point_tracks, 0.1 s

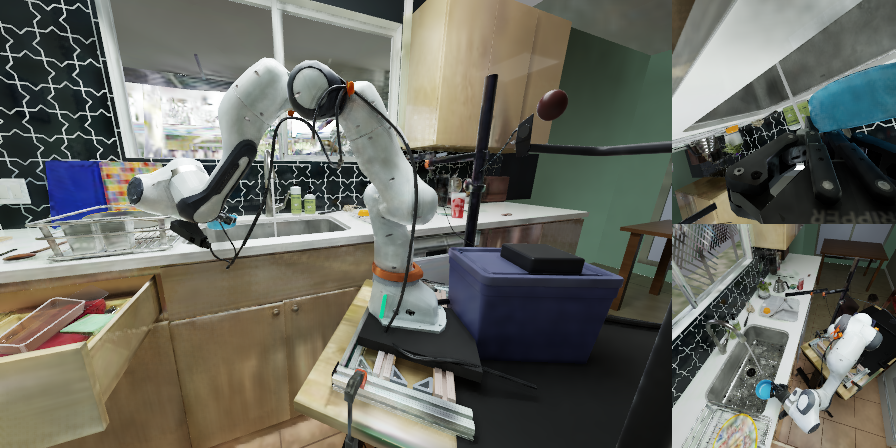R -397 -17 864, 23 19 95, -87 -39 29, 6. Camera 266, 0 -97 -22
0: (208.1, 212.1, 0.749)
1: (234.9, 220.9, 0.860)
2: (229.8, 218.3, 0.868)

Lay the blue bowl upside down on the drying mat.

0: (219.9, 208.6, 0.781)
1: (244.0, 217.1, 0.892)
2: (240.2, 215.2, 0.898)
